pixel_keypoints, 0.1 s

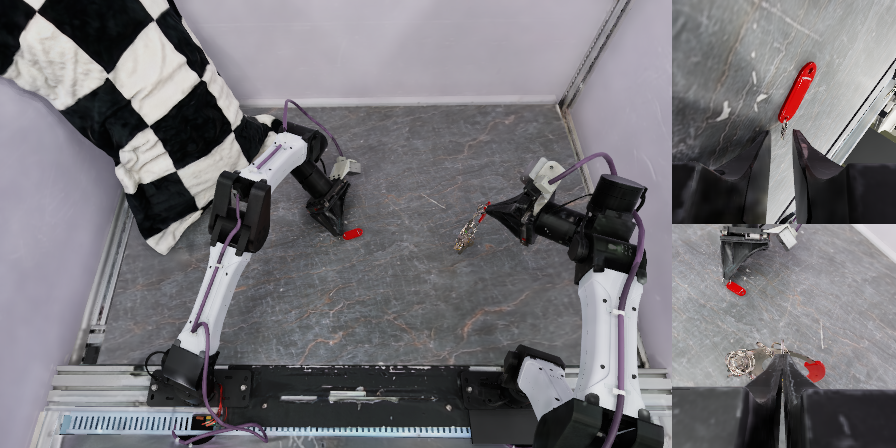R 277 -27 821, -74 -40 55, 61 -75 27, 1. L 6 11 1081, 62 69 37, 57 -7 -82, 15. Camera 963, -3 -49 -87

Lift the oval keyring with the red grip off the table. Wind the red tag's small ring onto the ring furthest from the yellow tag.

R723519500654482501658473499 L470451495506505500499506495
